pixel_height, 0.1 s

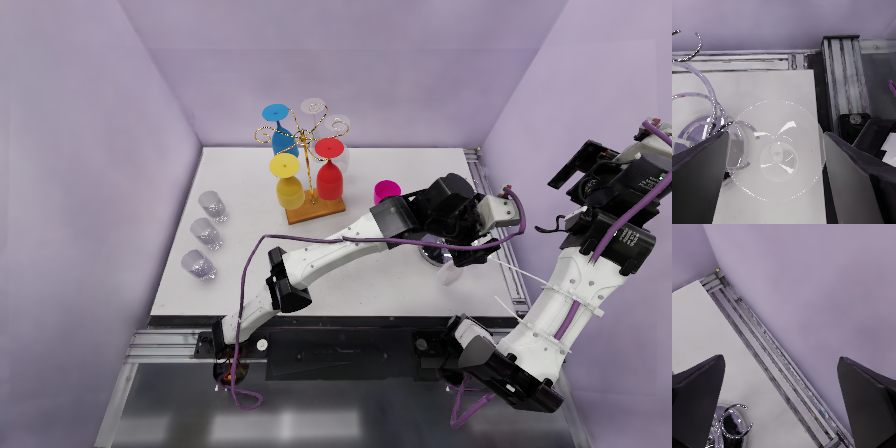R 510 439 361, 58 26 78, 80 1 -60, 85. L 315 551 276, 92 38 -4, -3 -2 -100, 70. Camera 858, 0 86 51, 100 0 0

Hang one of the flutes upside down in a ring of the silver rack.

R591181419500500500501 L479244303499499501488
